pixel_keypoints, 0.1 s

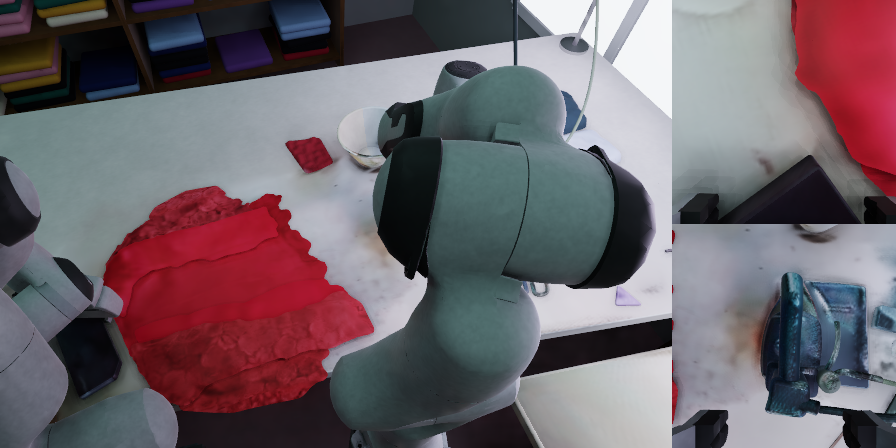R 214 -90 967, 0 58 82, 85 -44 30, 65. L -566 214 1028, 4 59 81, 100 -2 -4, 78. Camera 979, 0 -58 -82

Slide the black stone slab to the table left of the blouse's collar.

R610377500582451499615424501 L223614486274649488232649488
